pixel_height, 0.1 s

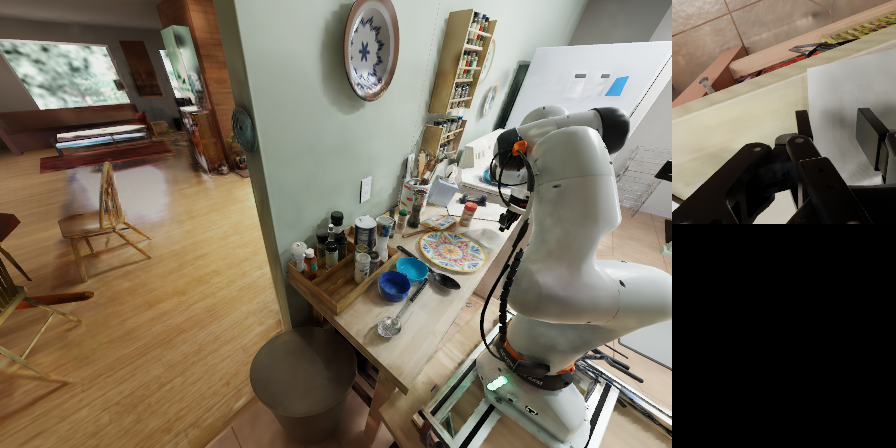R 781 593 841, -1 100 0, -90 -1 -43, 34. Camera 645, 0 56 83, 100 -1 0

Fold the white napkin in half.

R503230038501501500501
